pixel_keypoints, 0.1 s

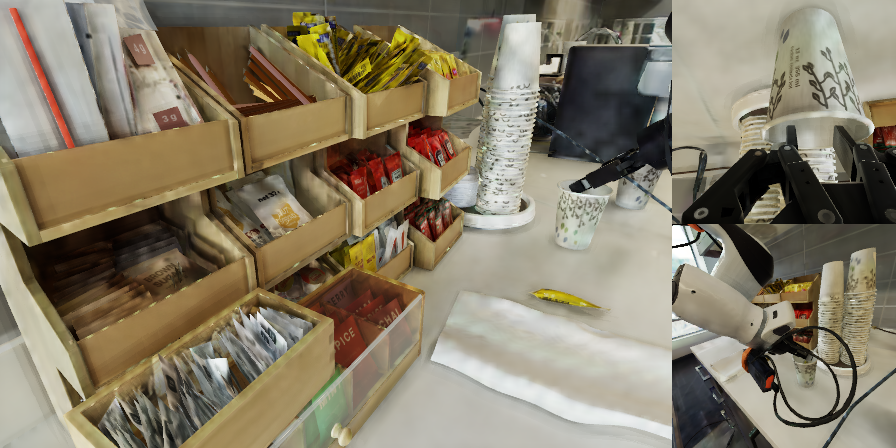R 447 -71 745, -47 38 80, -76 29 -59, 37. Camera 375, -2 -91 -42

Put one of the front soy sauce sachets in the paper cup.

R829351462760402474745415458
